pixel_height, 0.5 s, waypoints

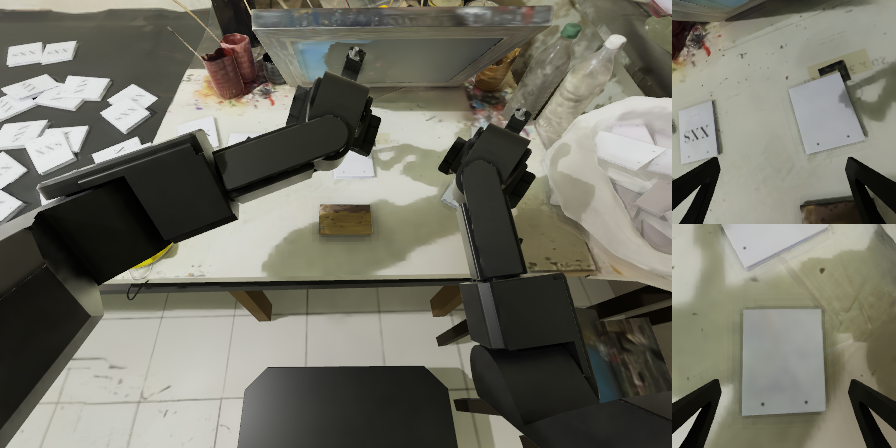R 277 461 365, 30 87 38, 79 0 -61, 98. L -10 387 424, -8 80 59, 94 26 -21, 99. Base. Camera 526, 0 86 50, 100 0 0

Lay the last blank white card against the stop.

R478183049500500500502 L352136088492469472501 B500500500
